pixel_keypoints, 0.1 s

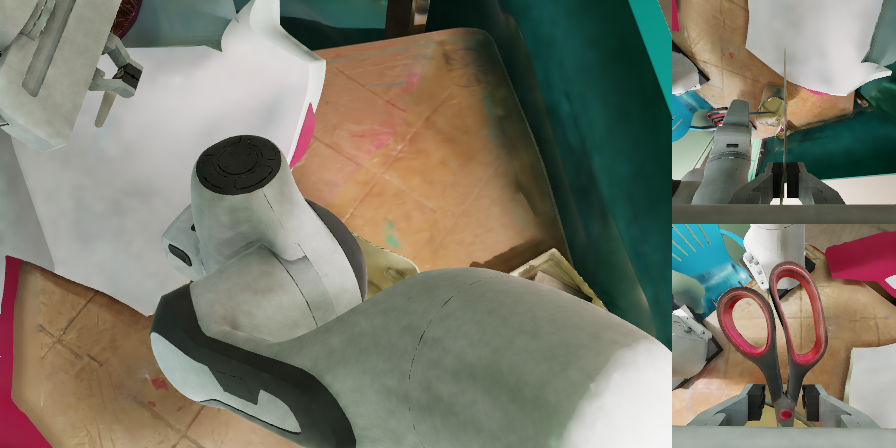R -89 102 868, -4 54 84, -84 -48 27, 31. L -197 -138 741, 67 40 62, 20 -91 36, 2. Camera 1053, 0 -37 -93

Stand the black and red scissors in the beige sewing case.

R458543512457647506443634495 L174174500294271499290294501
